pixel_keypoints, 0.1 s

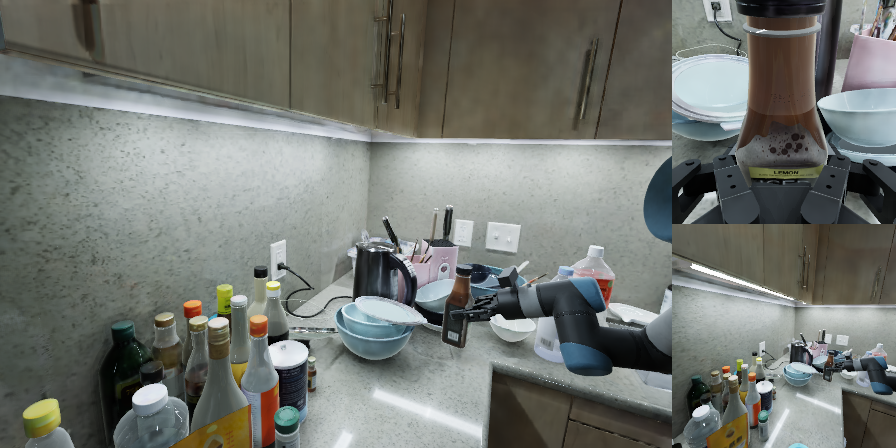R 330 230 866, -73 29 62, 60 -15 79, 59. Camera 524, 3 -98 -21

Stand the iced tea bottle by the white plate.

R670620501620633519625626483
